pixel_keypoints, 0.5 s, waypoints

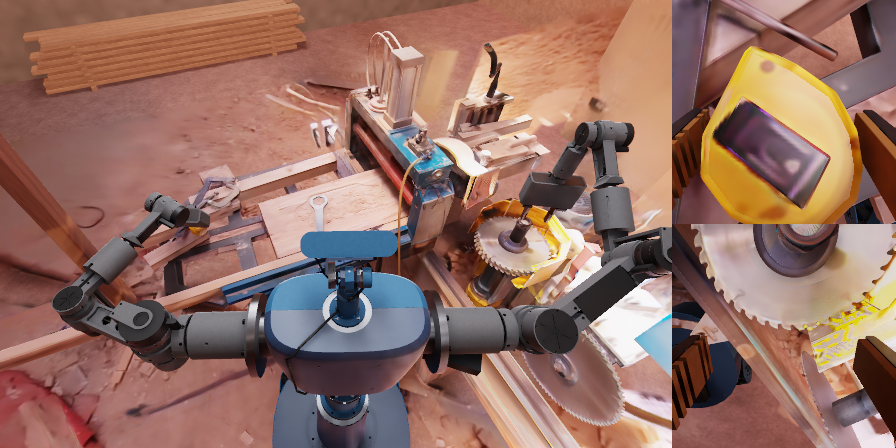R 588 -21 1078, 1 65 76, 99 12 -11, 58. L -484 1 1276, 3 20 98, 100 5 -4, 58. Camera 992, 0 -65 -76

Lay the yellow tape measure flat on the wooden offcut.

R715446500686487500709492500 L350496513370507512359506511
